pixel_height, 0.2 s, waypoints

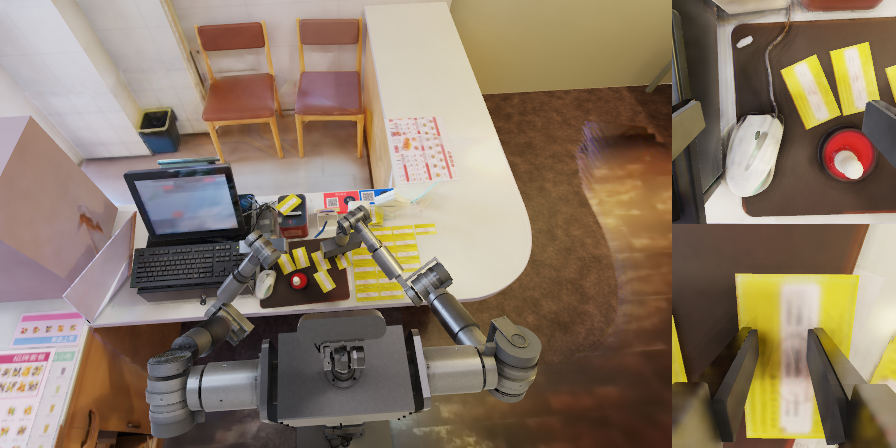R -10 1373 676, -6 99 14, 94 1 34, 23. L -262 1235 622, -2 94 34, 100 0 6, 80. Camera 1390, -1 86 51, 100 2 0

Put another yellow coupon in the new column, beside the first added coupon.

R340255023493500496540 L270251156500499500500
